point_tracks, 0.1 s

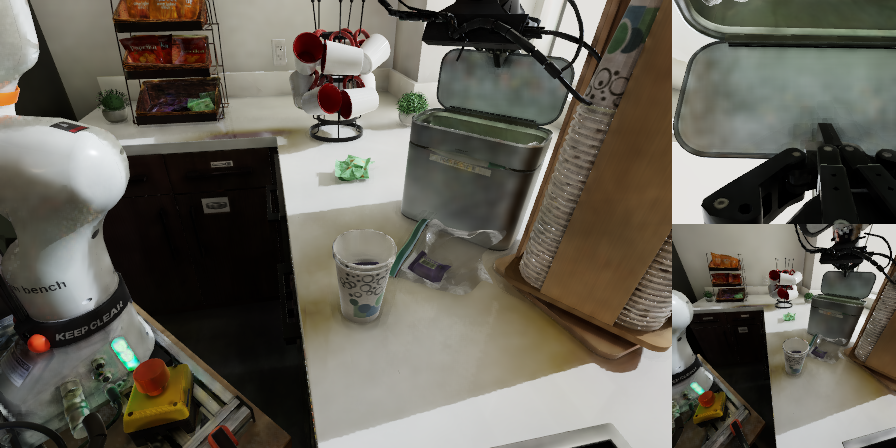R 290 -294 627, 47 29 83, -77 -33 55, 0. Camera 419, 0 -84 -55
0: (492.6, 3.8, 0.526)
1: (505.3, 58.9, 0.621)
2: (493.7, 58.0, 0.632)

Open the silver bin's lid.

0: (498.0, 7.0, 0.533)
1: (507.9, 61.9, 0.629)
2: (496.5, 60.8, 0.640)
